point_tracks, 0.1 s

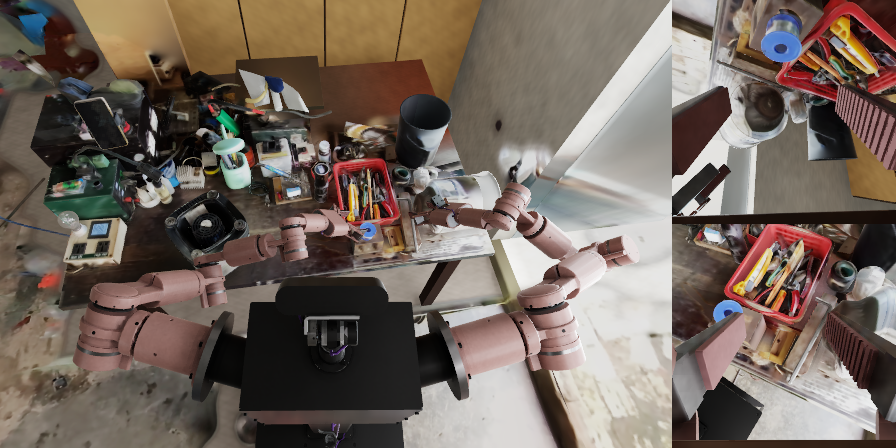R 259 -43 1217, -36 -11 92, 84 -46 28, 62. L 63 -5 1246, 53 -1 85, -63 -67 39, 75. Camera 1294, 2 -51 -86
0: (444.4, 213.6, 1.106)
1: (409.7, 216.1, 1.206)
2: (430.6, 204.1, 1.229)
10: (335.6, 222.7, 1.145)
11: (346.3, 212.5, 1.265)
12: (366.0, 232.8, 1.228)

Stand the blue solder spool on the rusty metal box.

0: (444.4, 213.6, 1.107)
1: (409.6, 216.2, 1.206)
2: (430.7, 204.2, 1.229)
10: (335.8, 221.6, 1.138)
11: (346.6, 211.3, 1.258)
12: (366.5, 232.0, 1.220)
